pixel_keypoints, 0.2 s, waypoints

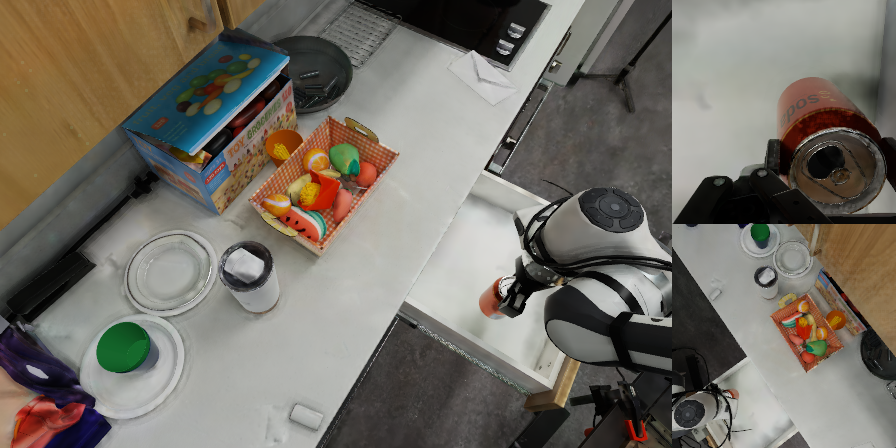R 337 131 827, 1 44 90, -55 75 -36, 65. Camera 1004, 0 -45 -89

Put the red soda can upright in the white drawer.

R690588563675593553660641557
